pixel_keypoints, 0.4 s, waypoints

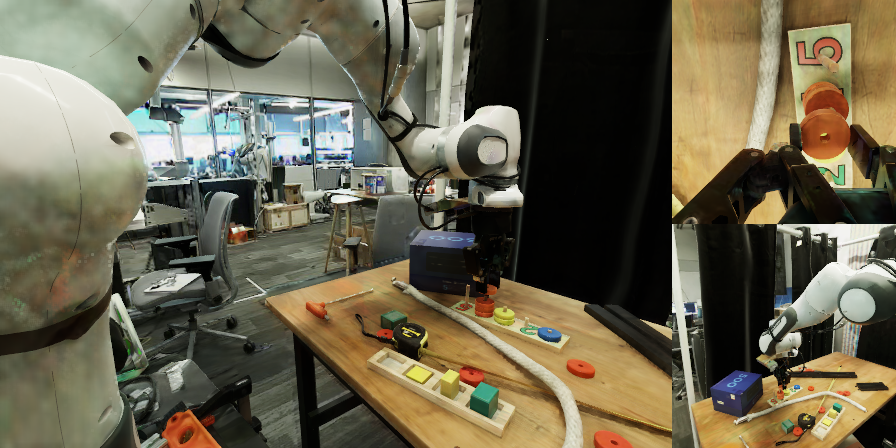R 310 125 679, 3 98 19, 84 -13 52, 35. Camera 355, -3 -98 -21

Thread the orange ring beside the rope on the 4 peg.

R653514518646599533652596505
